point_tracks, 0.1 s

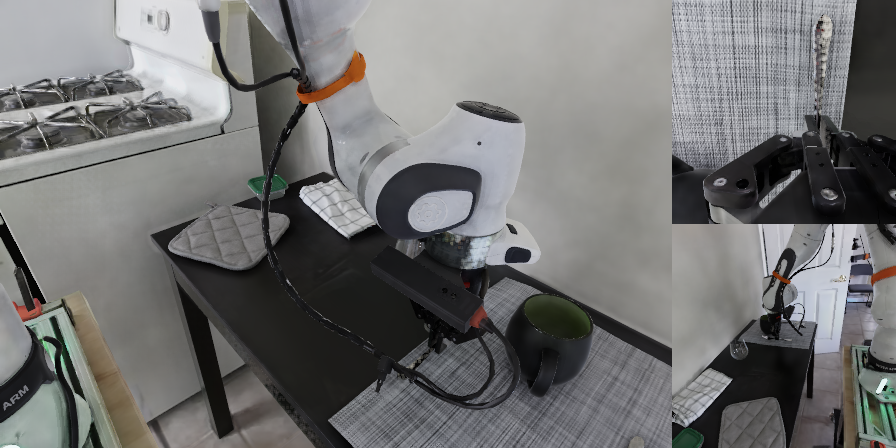R 151 173 603, -2 84 53, -67 -41 62, 6. Camera 507, 0 -84 -54
0: (451.9, 278.4, 0.538)
1: (445.5, 346.6, 0.595)
2: (431.1, 336.3, 0.611)

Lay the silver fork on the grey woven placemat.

0: (453.3, 284.0, 0.547)
1: (446.2, 349.6, 0.605)
2: (435.3, 341.6, 0.617)
